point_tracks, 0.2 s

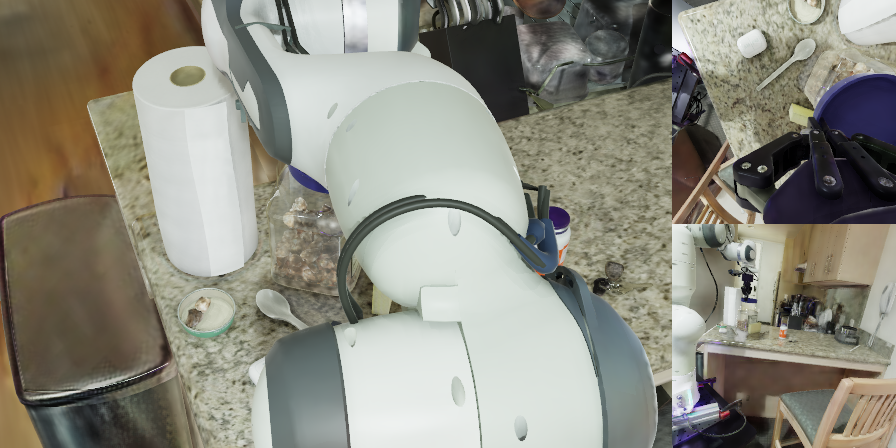R 7 -50 1018, 1 71 71, -11 -70 70, 3. Camera 907, 0 -71 -70
0: (342.2, 94.5, 0.933)
1: (343.7, 186.9, 1.010)
2: (341.3, 173.5, 1.026)

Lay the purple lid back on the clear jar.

0: (325.6, 92.6, 0.975)
1: (327.8, 181.0, 1.052)
2: (325.5, 169.8, 1.066)
